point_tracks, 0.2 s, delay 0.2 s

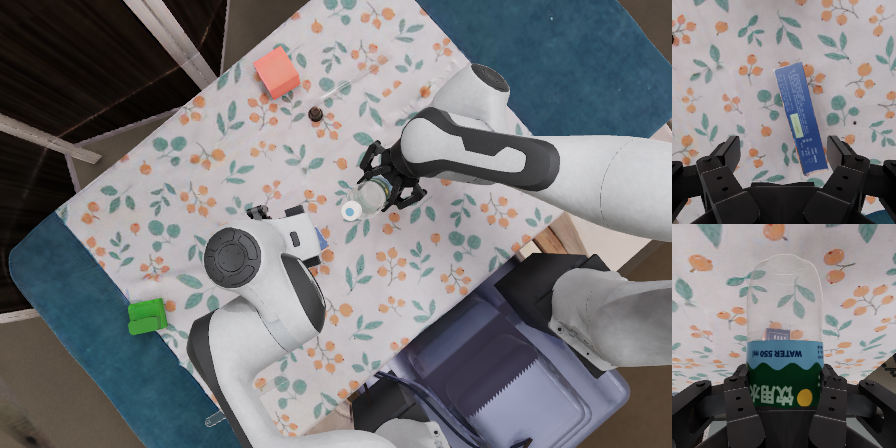R 73 -57 1106, -49 50 71, 68 73 -5, 47. L -103 39 991, 5 0 100, 31 95 -1, 73. Camera 1247, 0 -3 -100
0: (410.6, 157.5, 1.021)
1: (362.2, 181.2, 1.108)
2: (386.2, 207.0, 1.105)
10: (263.7, 249.8, 0.871)
11: (284.4, 272.5, 0.990)
12: (267.7, 220.7, 0.992)

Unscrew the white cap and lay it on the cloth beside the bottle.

0: (417.3, 167.7, 1.082)
1: (365.9, 202.8, 1.122)
2: (375.0, 213.4, 1.121)
10: (279.0, 262.9, 0.833)
11: (304.3, 282.2, 0.952)
12: (268.0, 239.0, 0.954)
